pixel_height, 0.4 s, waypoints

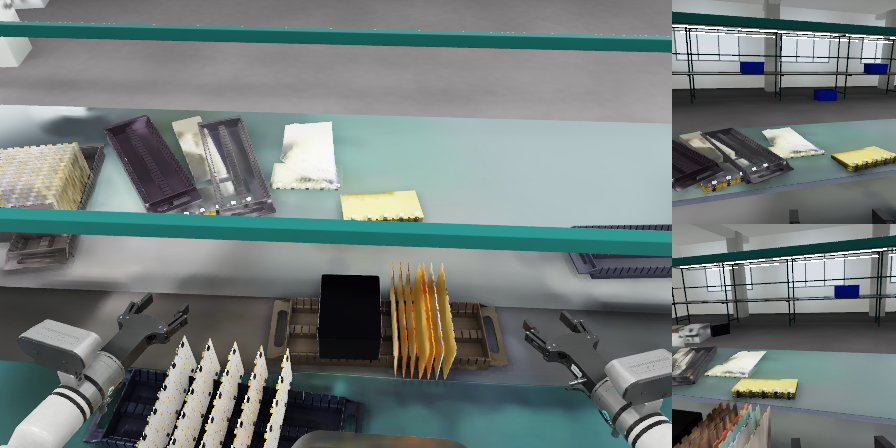R 350 673 435, -24 26 94, 97 3 24, 64. L -286 669 465, 29 25 92, 95 -2 -30, 64. Camera 884, 0 71 70, 100 0 0

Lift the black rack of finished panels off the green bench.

R541326193489503497489 L182307199488496504490
